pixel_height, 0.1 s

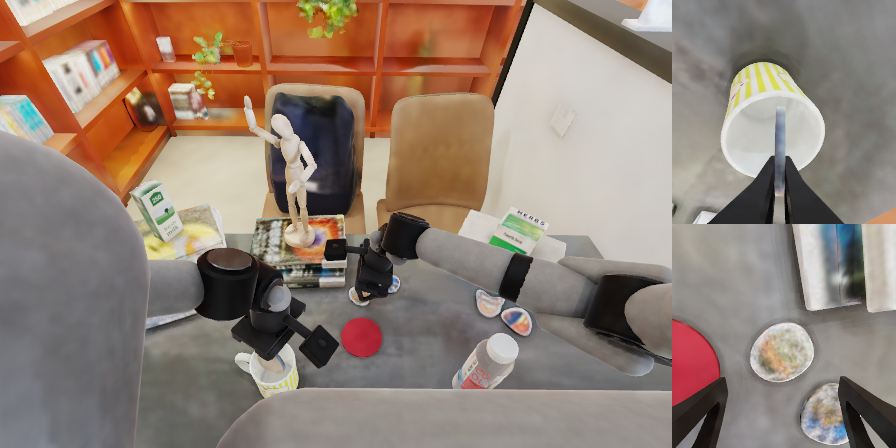R 68 620 414, -22 98 4, 14 -1 99, 70. L -105 544 229, -10 98 -17, -50 -20 -84, 5. Base. Camera 675, 0 72 69, 100 -1 0

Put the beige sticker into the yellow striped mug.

R365284055500500500500 L272355118500500500495 B500500500
